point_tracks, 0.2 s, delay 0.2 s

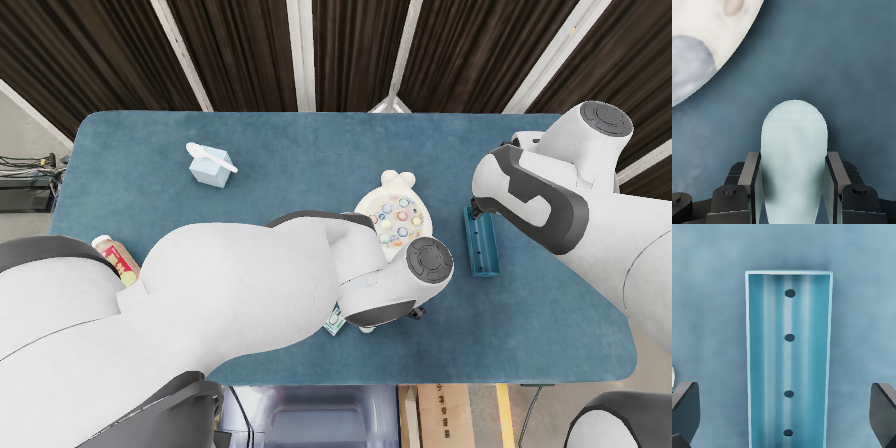R 348 -23 785, -3 36 93, 100 1 3, 79. L 124 168 812, -2 36 93, 71 66 -24, 28. Camera 852, 2 -35 -93
0: (525.5, 188.4, 0.673)
1: (474.2, 213.2, 0.784)
2: (519.6, 213.6, 0.787)
10: (401.7, 288.6, 0.701)
11: (399.5, 306.8, 0.807)
12: (383.7, 291.6, 0.818)

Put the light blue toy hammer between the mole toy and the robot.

0: (525.5, 188.4, 0.674)
1: (474.2, 213.2, 0.784)
2: (519.7, 213.7, 0.787)
10: (402.3, 289.1, 0.701)
11: (403.9, 310.4, 0.804)
12: (380.5, 288.2, 0.821)
